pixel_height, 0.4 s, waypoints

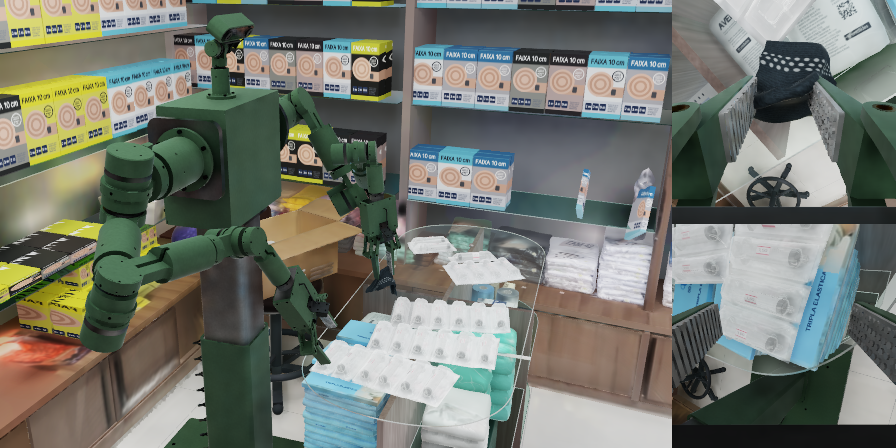R -14 761 1316, 40 85 35, -14 43 -89, 85. L 133 774 1735, 11 99 1, -85 10 -52, 37. Base. Camera 858, 0 34 94, 100 0 0

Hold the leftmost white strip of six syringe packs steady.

R329345097500500500500 L382274084500521499473 B500500500
